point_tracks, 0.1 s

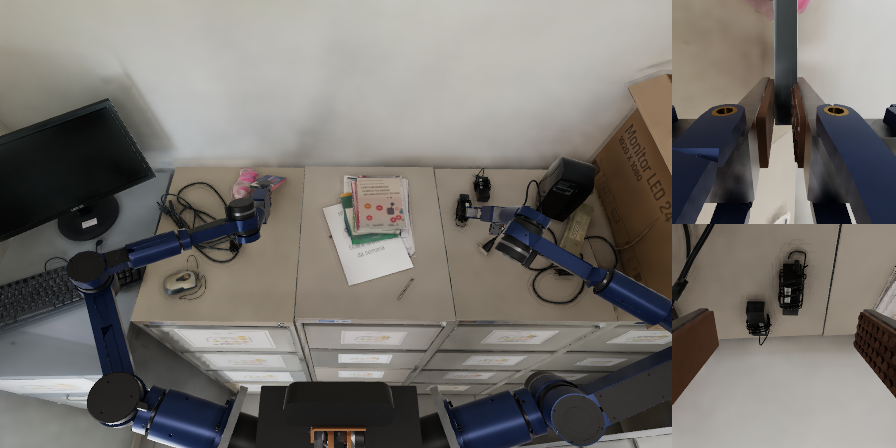R 425 -28 1118, 8 -5 100, -99 -10 8, 74. L -226 -115 1316, 1 -44 90, 1 -90 -44, 9. Camera 1134, -1 -53 -85
0: (499.7, 215.2, 0.999)
1: (502.6, 215.7, 1.114)
2: (468.8, 212.5, 1.122)
10: (262.1, 203.7, 1.208)
11: (268.1, 185.5, 1.310)
12: (268.7, 193.8, 1.323)

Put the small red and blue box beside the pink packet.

0: (499.7, 215.2, 0.999)
1: (502.8, 215.8, 1.114)
2: (468.6, 212.5, 1.122)
10: (262.4, 204.0, 1.209)
11: (267.7, 181.5, 1.304)
12: (269.1, 198.3, 1.330)
